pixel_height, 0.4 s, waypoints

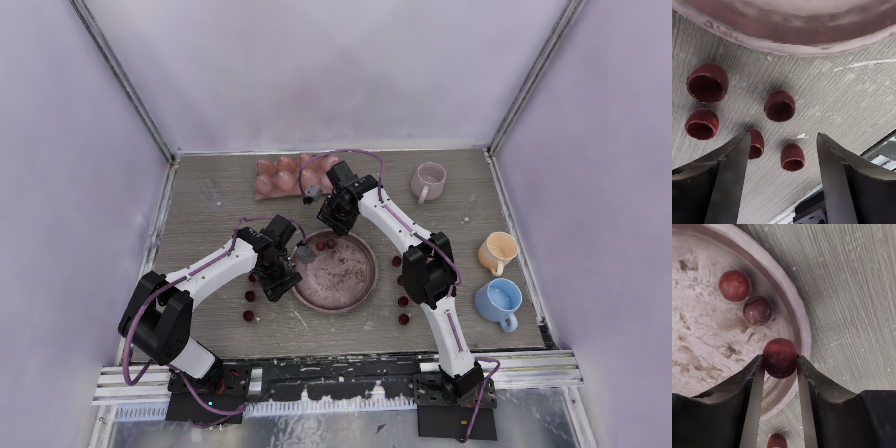R 13 919 523, -37 91 17, 39 -1 92, 28. L -169 931 340, 16 99 3, 55 -6 -83, 56. Camera 1002, 0 86 50, 100 0 0

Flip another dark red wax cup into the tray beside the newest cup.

R342236059493490483495 L272291062508512501499
